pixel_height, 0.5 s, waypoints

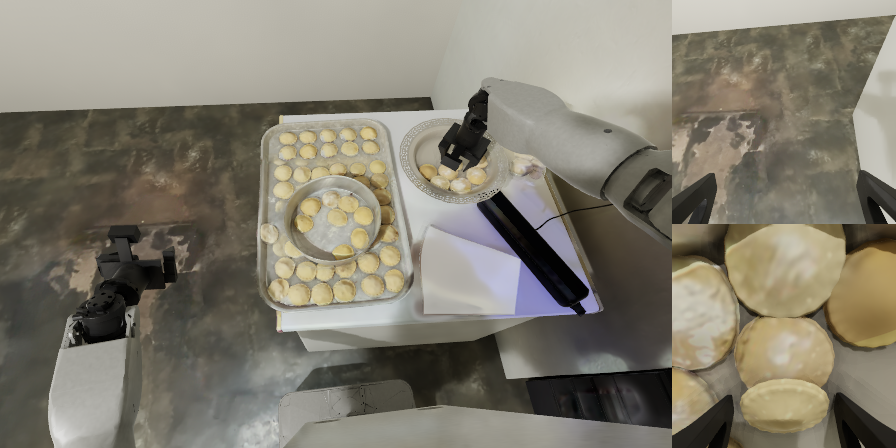R 333 725 562, -2 100 -3, -81 0 59, 62. L -393 669 270, -15 60 79, 99 13 9, 89. Base. Head -6 63. Camera 814, 1 89 45, 100 -1 0

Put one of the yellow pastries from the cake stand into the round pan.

R454162089500500500496 L150252145500500500500 B500500500
